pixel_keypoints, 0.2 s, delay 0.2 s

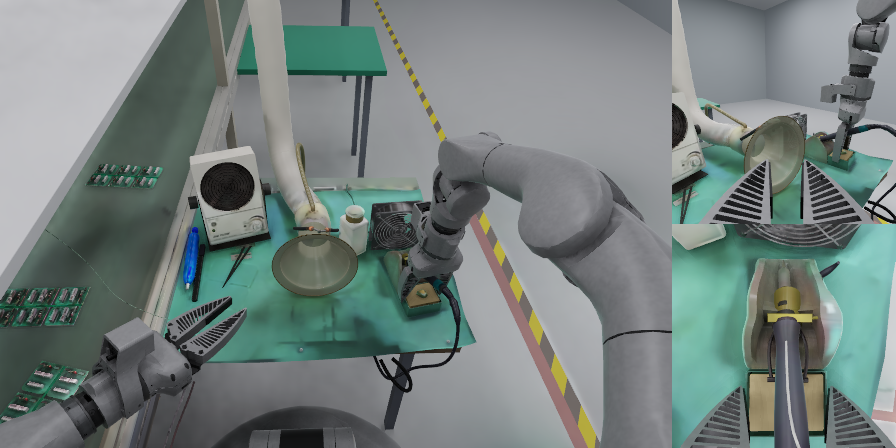R 187 151 989, -5 64 77, 97 -16 19, 77. L -175 145 750, 62 -41 67, 77 45 -44, 29. Camera 816, 3 -73 -68

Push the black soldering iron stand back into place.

R595555501564607502602595501 L335692500408641498386616501
